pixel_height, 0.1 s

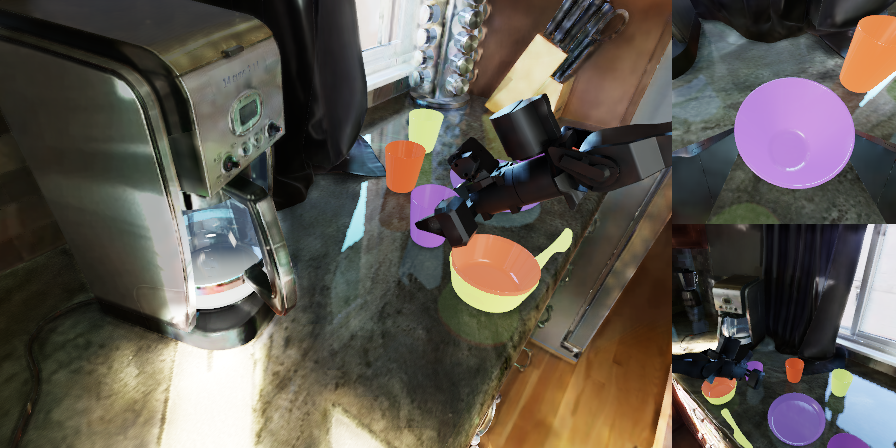R 166 367 526, -63 63 46, 59 0 81, 86. Camera 427, 1 60 80, 100 -2 0

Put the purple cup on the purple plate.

R435211060500500500460
